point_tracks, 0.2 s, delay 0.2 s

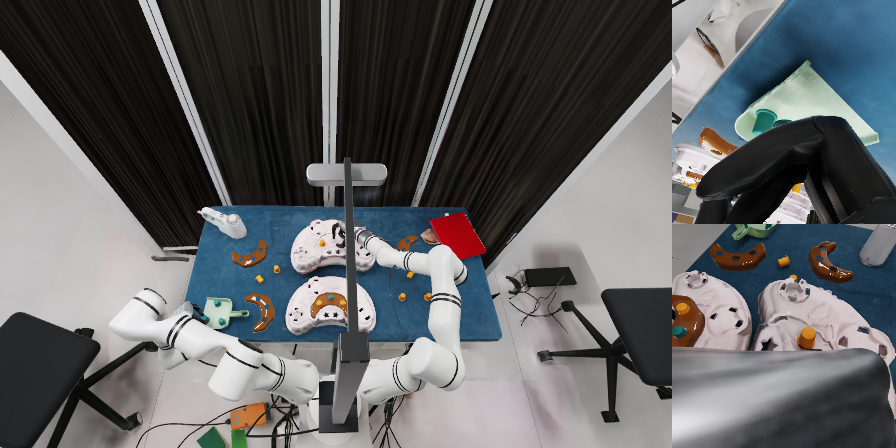R -1 66 1334, -69 57 45, -33 -80 50, 25, tips -13 95 115, -29 118 141, -35 81 101, -52 80 94, -58 82 63. L -466 337 1243, 53 26 81, -63 -51 58, 18, tips 8 94 119, 24 110 143, 29 81 92, 42 77 76, 60 72 74. Camera 1278, 2 -56 -83
0: (358.3, 223.5, 1.280)
1: (337.7, 246.1, 1.323)
2: (333.9, 236.5, 1.345)
3: (-0.013, 0.095, 0.115)
4: (-0.029, 0.118, 0.141)
5: (-0.035, 0.081, 0.101)
6: (-0.052, 0.080, 0.094)
7: (-0.058, 0.082, 0.063)
10: (174.7, 317.0, 1.147)
11: (203.0, 314.9, 1.254)
12: (207.4, 321.9, 1.232)
13: (0.008, 0.094, 0.119)
14: (0.024, 0.110, 0.143)
15: (0.029, 0.081, 0.092)
16: (0.042, 0.077, 0.076)
17: (0.060, 0.072, 0.074)

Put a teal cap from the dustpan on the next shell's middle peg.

0: (371.7, 227.9, 1.277)
1: (351.0, 251.4, 1.318)
2: (346.2, 239.8, 1.345)
10: (169.1, 310.1, 1.105)
11: (200.2, 311.0, 1.206)
12: (202.3, 314.9, 1.194)
